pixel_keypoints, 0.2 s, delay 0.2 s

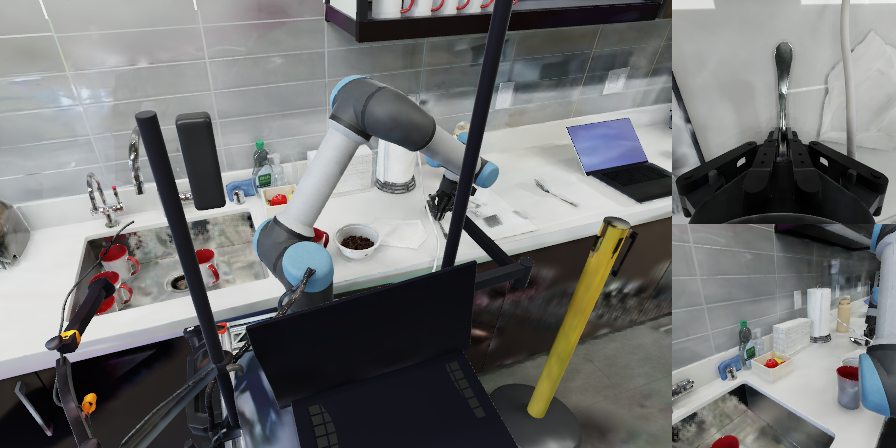R 365 -30 1510, -21 82 53, -96 -6 -27, 8. Camera 885, 0 -81 -58

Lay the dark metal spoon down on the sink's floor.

R622406464612454464608454466
